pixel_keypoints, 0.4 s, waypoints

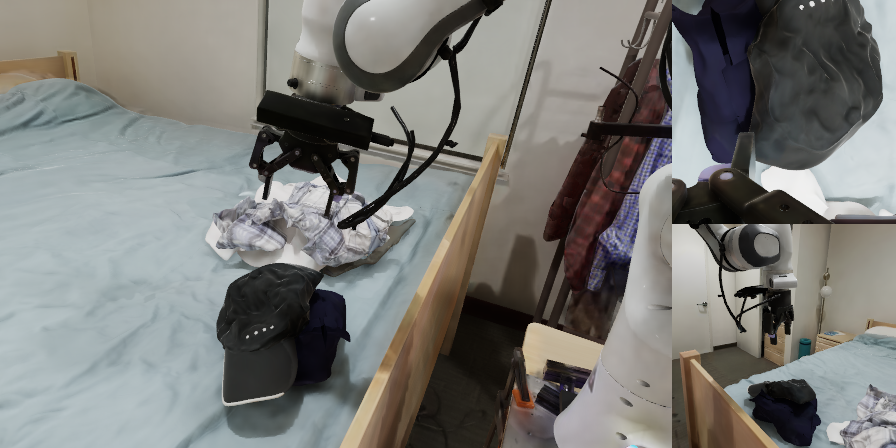R -59 -26 698, -23 84 49, -97 -26 -2, 88. Camera 601, 9 -89 -45

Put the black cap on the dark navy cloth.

R405481524461566536395570565
